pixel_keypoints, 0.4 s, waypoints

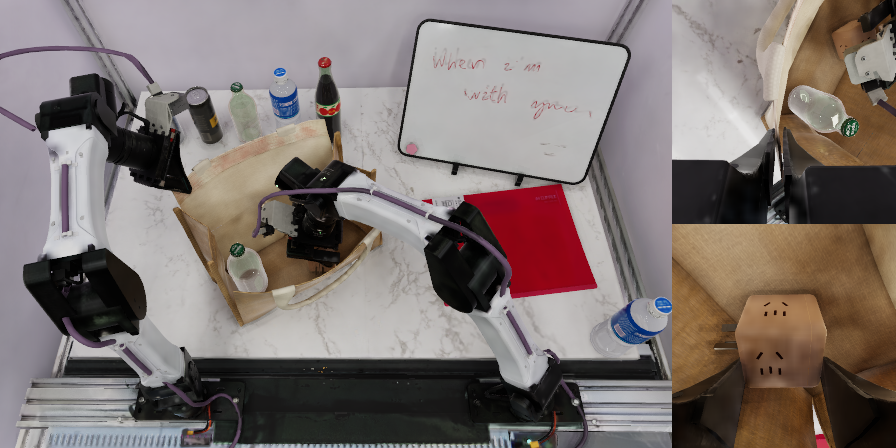R -19 51 1012, -21 45 86, 5 -88 47, 59. L -270 -70 885, 54 11 84, 80 24 -55, 7. Camera 970, -4 -48 -87

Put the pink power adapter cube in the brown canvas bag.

R505508492492562501494537483 L290420499353442501347439497
